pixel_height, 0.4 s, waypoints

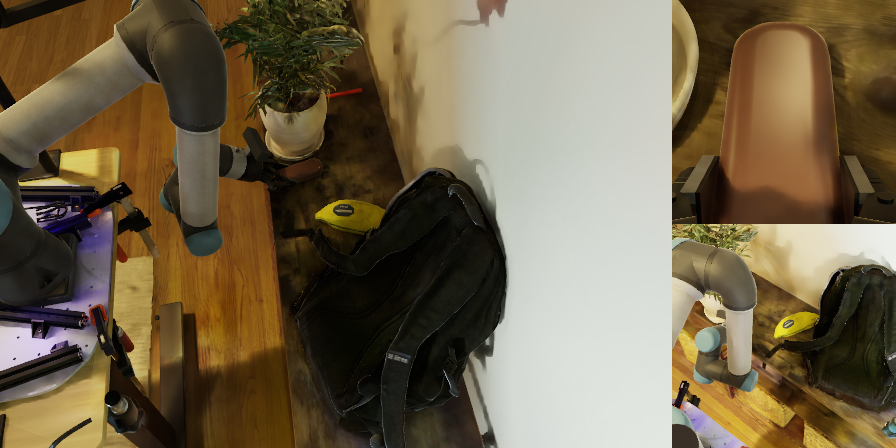R -126 1001 844, 68 66 33, 44 0 -90, 46. Camera 1333, 0 82 57, 100 0 0

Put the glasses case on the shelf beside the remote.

R265182422463507529460
